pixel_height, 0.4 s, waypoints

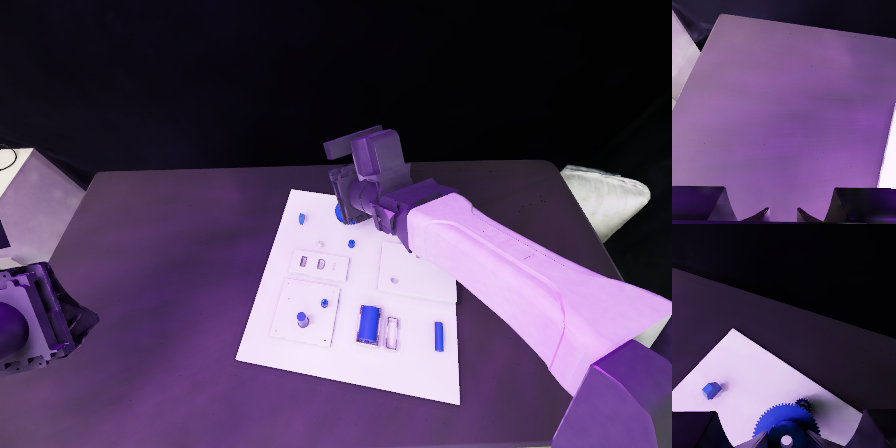R 31 476 332, -32 66 68, 91 0 42, 30. L -323 372 80, -15 75 64, 97 0 23, 24. Camera 554, 0 85 52, 100 0 0

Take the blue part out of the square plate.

R415204089502526500470 L080324181500500500501
